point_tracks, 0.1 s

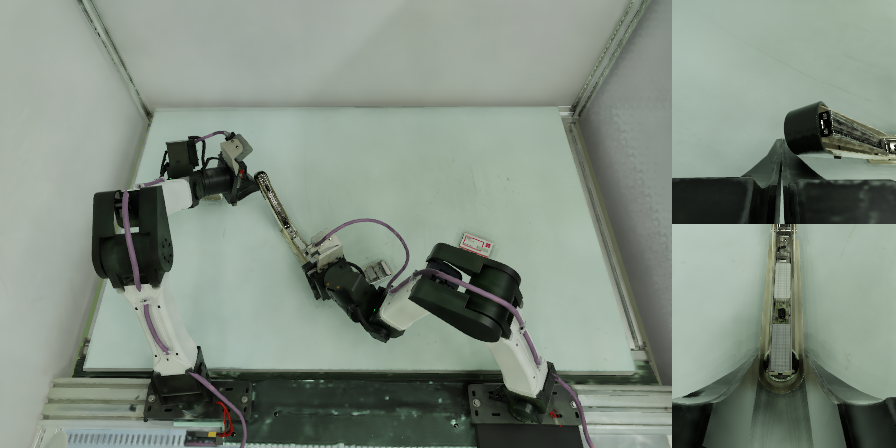R -41 97 1057, -53 -46 71, 82 -51 27, 38. L -182 -92 1113, 78 -23 59, 56 67 -48, 0. Camera 973, -3 -52 -86
0: (346.8, 299.6, 0.971)
1: (306.1, 275.3, 1.049)
2: (328.0, 261.0, 1.065)
10: (208.8, 194.2, 1.042)
11: (259.3, 187.1, 1.108)
12: (255.1, 181.6, 1.118)

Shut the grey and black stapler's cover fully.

0: (345.9, 300.0, 0.971)
1: (306.4, 274.9, 1.049)
2: (326.0, 262.2, 1.063)
10: (212.0, 189.6, 0.987)
11: (264.4, 181.9, 1.055)
12: (259.8, 176.1, 1.064)
